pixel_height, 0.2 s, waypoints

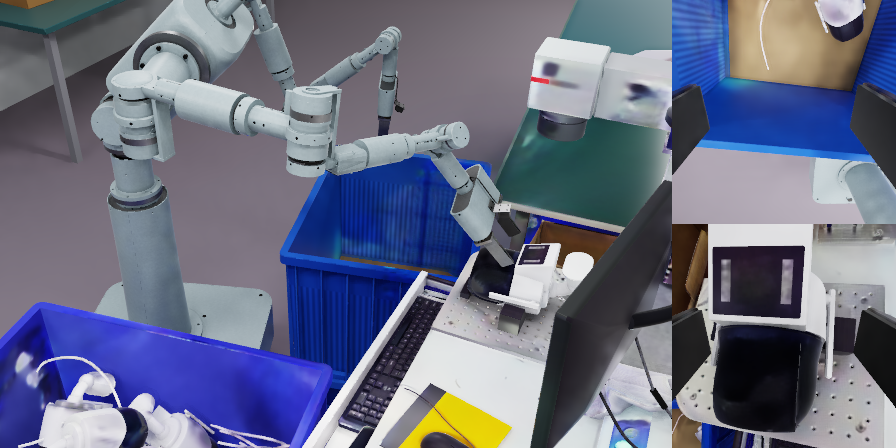R 377 947 1301, 61 79 -7, -31 15 -94, 88. L 146 1045 2024, -4 100 0, -12 0 -99, 88. Camera 1666, 0 56 83, 100 0 0

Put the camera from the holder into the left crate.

R514249702500502502499 L384132621500500500499
